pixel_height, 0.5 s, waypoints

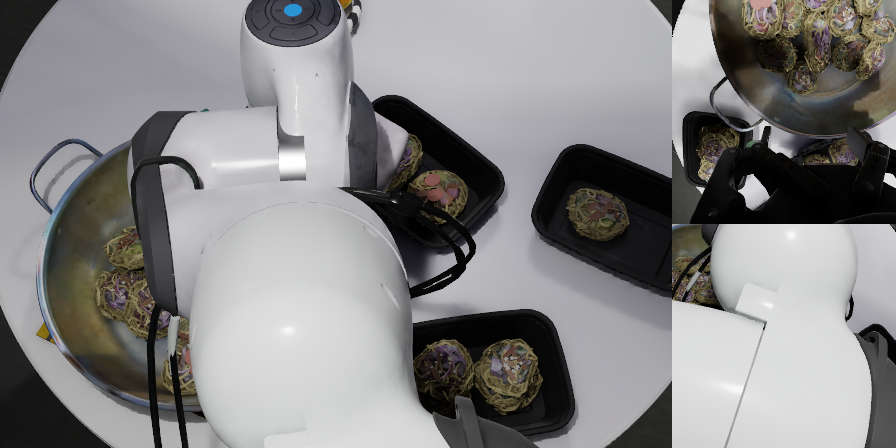R -25 945 497, 2 100 1, -34 -1 94, 88. Camera 1105, 0 88 47, 100 0 0

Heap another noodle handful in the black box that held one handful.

R277233161499504497501
